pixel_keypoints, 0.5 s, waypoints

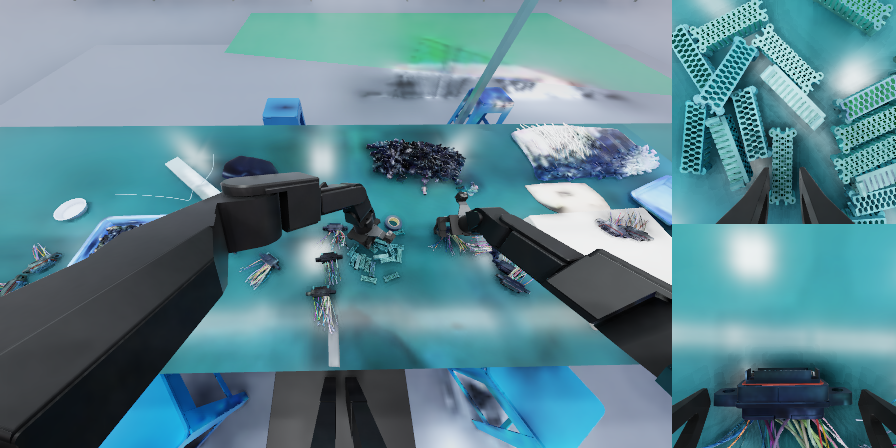R 411 19 678, -1 21 98, 100 -4 2, 100. L 115 71 656, 31 66 68, -61 69 -39, 20. Base. Camera 628, 0 -50 -87

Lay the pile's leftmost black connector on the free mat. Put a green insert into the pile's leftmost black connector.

R635499516597510513626509513 L525497508529539502537524508 B500500500
